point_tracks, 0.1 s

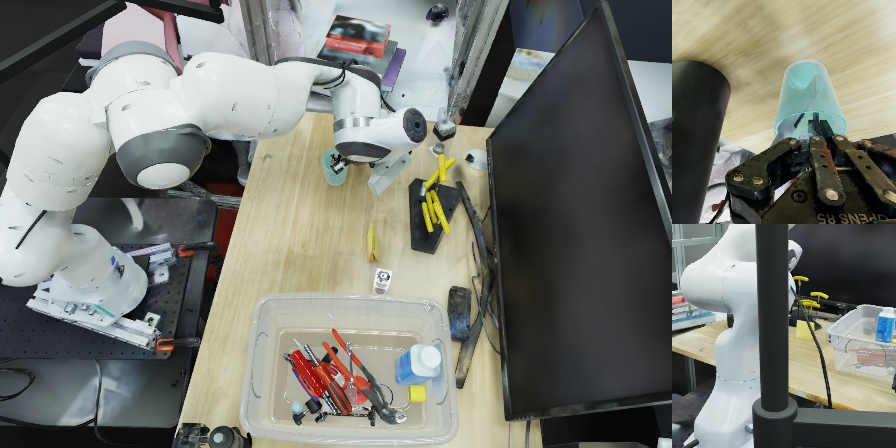R 2 -166 1122, -43 8 90, -67 64 -38, 6. Camera 977, 0 -50 -86
0: (358.5, 150.9, 1.014)
1: (340.0, 158.5, 1.127)
2: (333.4, 164.3, 1.117)

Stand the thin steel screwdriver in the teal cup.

0: (358.5, 151.0, 1.014)
1: (341.5, 157.3, 1.129)
2: (331.9, 165.6, 1.115)
